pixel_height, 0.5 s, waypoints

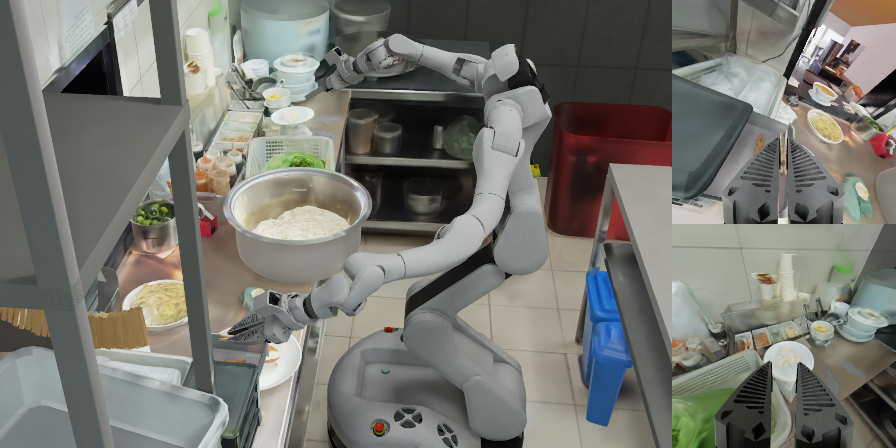R -83 1216 2759, -66 61 43, 55 0 84, 44. L -247 1312 1551, -79 56 25, 1 -39 92, 11. Base. Camera 1491, 0 54 84, 100 0 0

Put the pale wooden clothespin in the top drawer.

R313094275500500500501 L230343162500499501495 B500500500
